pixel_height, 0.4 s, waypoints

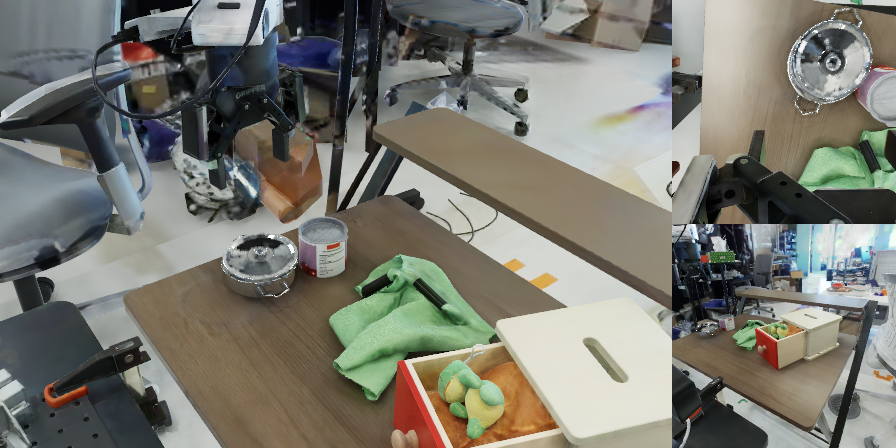R -97 369 677, 0 100 -1, 71 1 71, 88. Camera 546, 0 54 84, 100 0 0

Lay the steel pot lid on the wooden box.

R258210101501534499501
